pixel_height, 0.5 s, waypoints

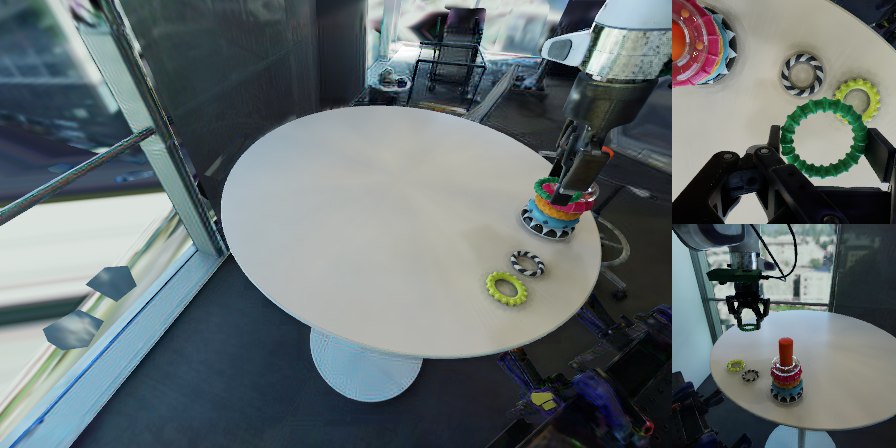R 351 279 353, 11 99 -5, -43 0 -90, 64. Camera 464, 1 72 70, 100 -1 0

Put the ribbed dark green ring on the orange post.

R602143223507518511460
